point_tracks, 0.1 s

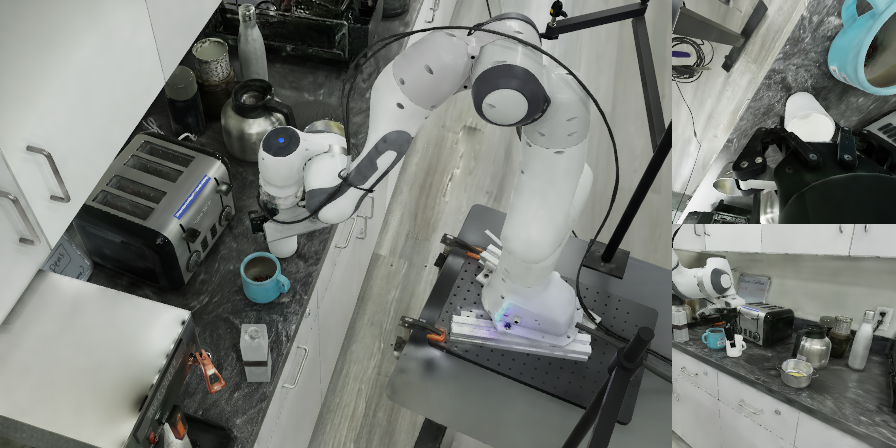R -123 16 1594, -6 49 87, -94 25 -21, 72. Camera 1315, 0 -62 -78
0: (281.0, 203.4, 1.490)
1: (301.0, 225.8, 1.604)
2: (261.4, 236.3, 1.584)

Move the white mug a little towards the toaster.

0: (280.8, 203.4, 1.490)
1: (292.2, 228.0, 1.599)
2: (270.0, 233.9, 1.589)
